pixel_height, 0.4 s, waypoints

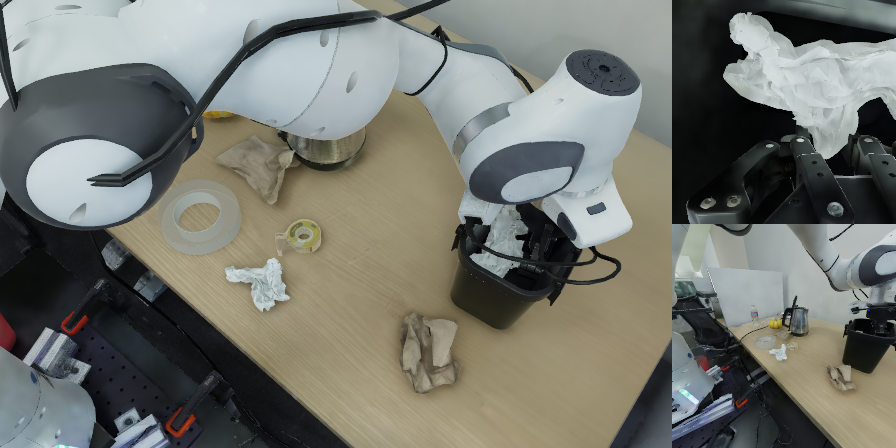R 275 727 366, 7 99 -7, 43 4 90, 29. Camera 805, 0 86 51, 100 0 0

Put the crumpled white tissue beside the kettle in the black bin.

R524272045500500500476
